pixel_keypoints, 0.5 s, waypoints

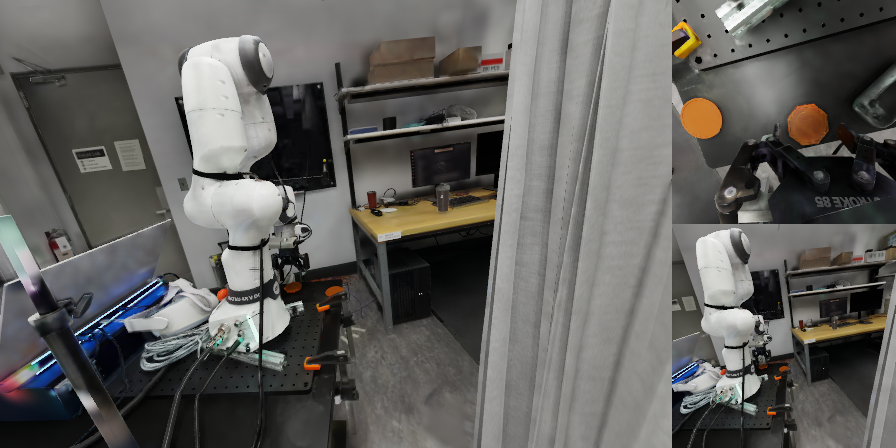R -163 210 906, 9 99 14, -94 4 33, 80. Camera 468, -13 -95 -28

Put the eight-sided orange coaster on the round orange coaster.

R453546504468593509446592499
